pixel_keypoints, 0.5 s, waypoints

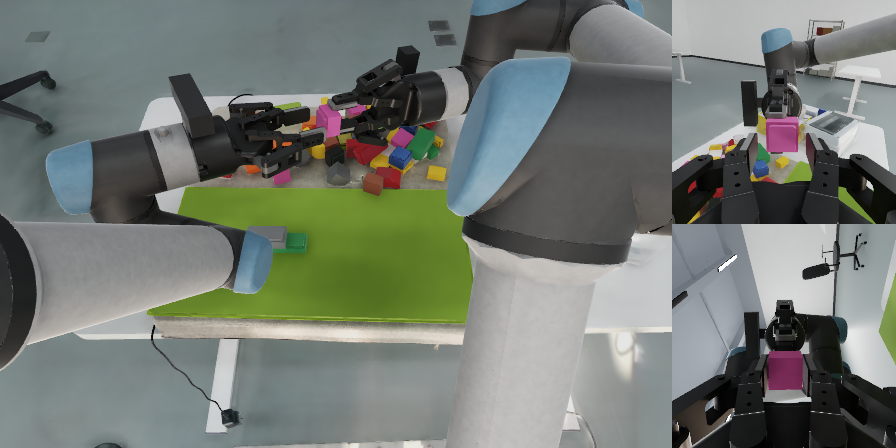R 6 -154 605, -91 27 -33, -7 67 74, 29. L -41 -133 582, 89 -29 36, 45 68 -57, 44. Camera 625, -3 -57 -82

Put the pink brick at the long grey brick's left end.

R577316499506328517504347481 L399379508493367514474333507
